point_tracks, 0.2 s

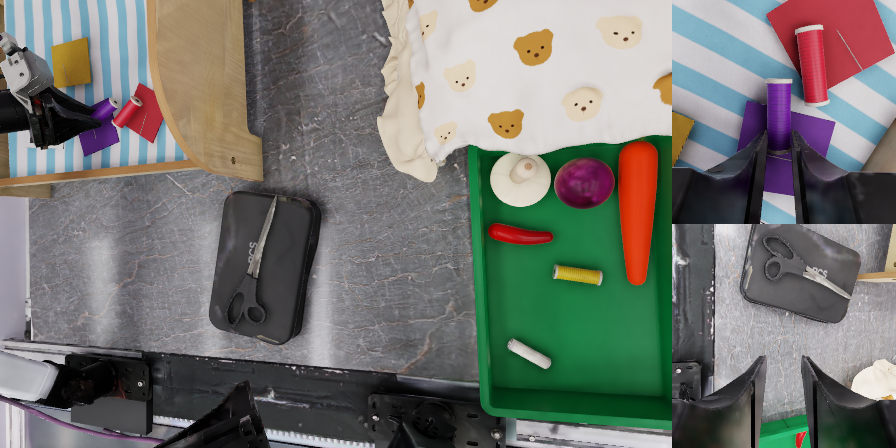R -103 197 464, -36 -23 91, -22 -92 -32, 29. L -407 -179 706, 76 -30 58, 48 86 -18, 19. Camera 675, -29 0 -96
0: (263.8, 495.1, 0.356)
1: (247.9, 423.4, 0.472)
2: (234.7, 387.8, 0.456)
10: (2.1, 128.2, 0.637)
11: (94.3, 125.1, 0.703)
12: (85.5, 106.2, 0.710)

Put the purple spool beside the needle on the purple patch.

0: (263.6, 495.3, 0.355)
1: (247.6, 423.2, 0.472)
2: (234.6, 388.1, 0.456)
10: (2.5, 127.4, 0.638)
11: (93.0, 121.0, 0.706)
12: (87.0, 108.2, 0.710)
